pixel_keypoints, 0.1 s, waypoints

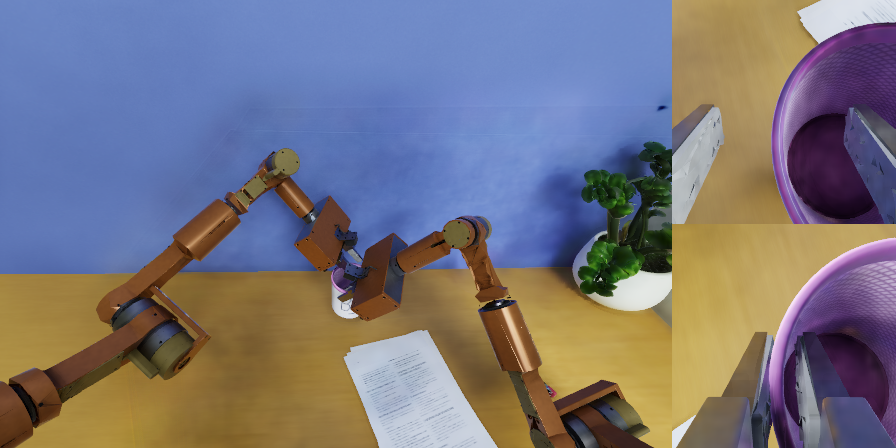R 19 150 681, -62 48 63, 25 -63 73, 7. L 43 94 734, 61 71 34, -25 58 -77, 43. Base. Camera 677, 1 -80 -61

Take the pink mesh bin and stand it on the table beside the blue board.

R549573500508610504510600497 L486509505516579501521548508 B500500501
